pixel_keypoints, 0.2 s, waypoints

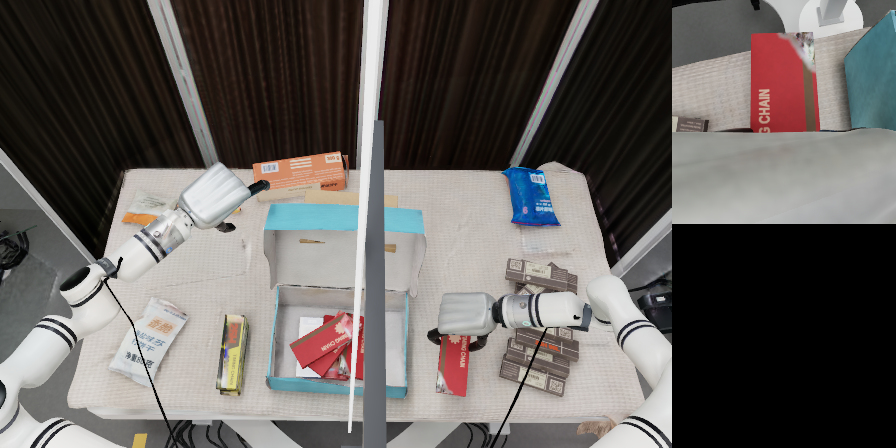R 236 236 1128, -4 82 57, -98 -15 14, 52, tips -19 86 126, -34 128 144, -31 76 88, -43 78 70, -59 76 60. L -161 -31 1042, 43 20 88, 66 -73 -15, 85, tips 2 73 138, 15 144 149, 19 75 87, 34 77 76, 49 78 63. Camera 1200, -1 -49 -87

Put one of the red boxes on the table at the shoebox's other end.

R625621526628690526603685522t500500500i500500500 L371449500432440500393508500t500500500i500499500m500500500
